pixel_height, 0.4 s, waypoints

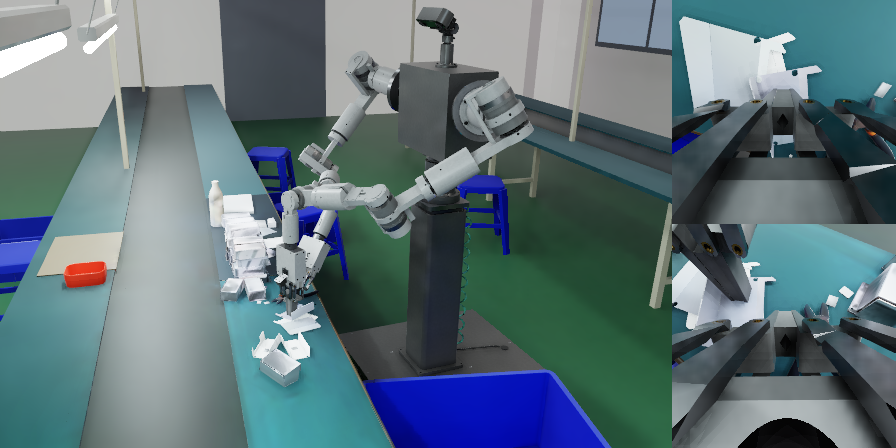R -145 895 1770, -42 77 -49, -76 0 65, 0. L -133 895 1695, -1 100 0, -65 -1 76, 0. Camera 915, 0 34 94, 100 0 0

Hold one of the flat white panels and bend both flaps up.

R291299020499499499500 L292311019499500499500
